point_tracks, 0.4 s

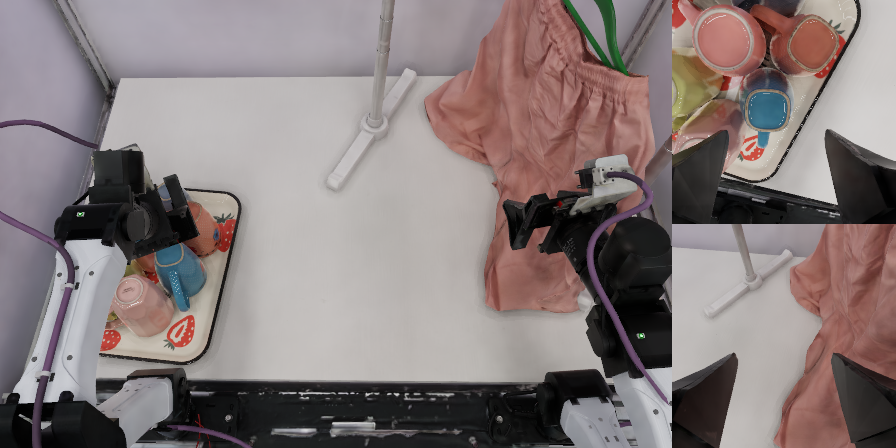R 289 -34 795, -24 -75 61, 97 -17 17, 83. L -281 25 894, -10 -5 99, 94 -35 8, 83. Camera 948, -3 -50 -87
0: (580.3, 266.8, 0.721)
1: (504.5, 206.1, 0.786)
2: (569.5, 194.1, 0.803)
10: (143.7, 245.4, 0.775)
11: (192.3, 228.2, 0.898)
12: (131.3, 250.3, 0.890)

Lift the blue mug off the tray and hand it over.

10: (136.8, 220.3, 0.794)
11: (190.7, 230.3, 0.915)
12: (129.1, 248.6, 0.905)
